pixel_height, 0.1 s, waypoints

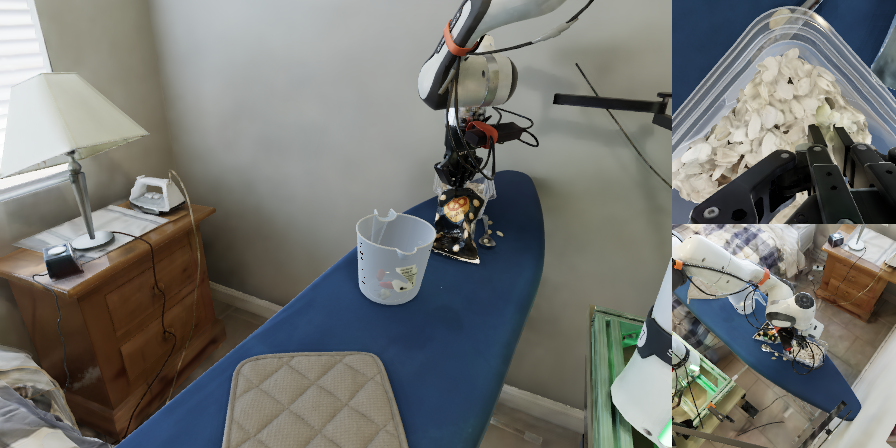R 279 391 980, -1 100 0, -86 0 -50, 13. Camera 432, -1 43 90, 100 1 0

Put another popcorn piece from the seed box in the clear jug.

R458178081500500500487
